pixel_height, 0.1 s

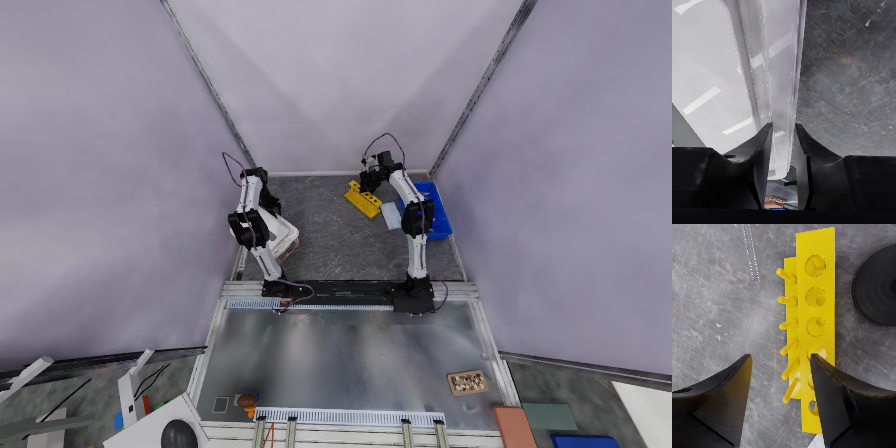R 122 802 667, -59 72 36, 73 29 62, 53. L -329 794 504, -3 100 -5, 61 6 79, 19. Camera 955, -3 87 49, 100 4 0

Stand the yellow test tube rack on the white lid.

R365187140512497480501 L277215155503500501481
